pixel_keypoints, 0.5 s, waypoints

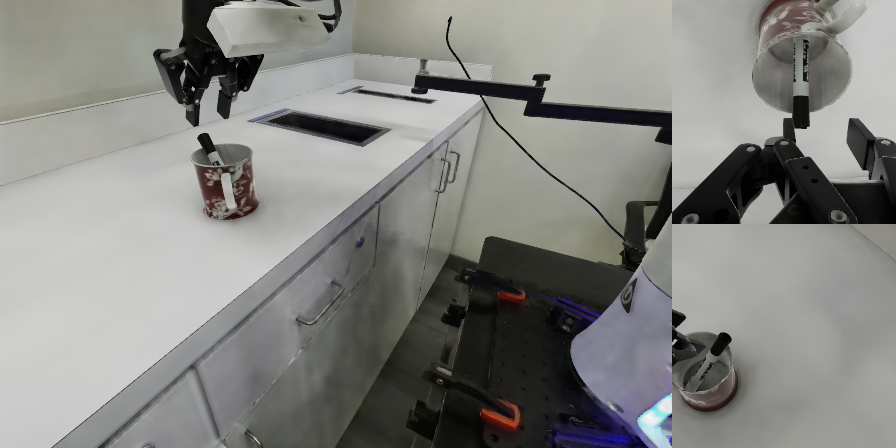R -180 -157 484, -35 59 72, -65 41 -65, 45. Camera 290, 1 -84 -54

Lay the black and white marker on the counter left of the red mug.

R375216551387326547344340548
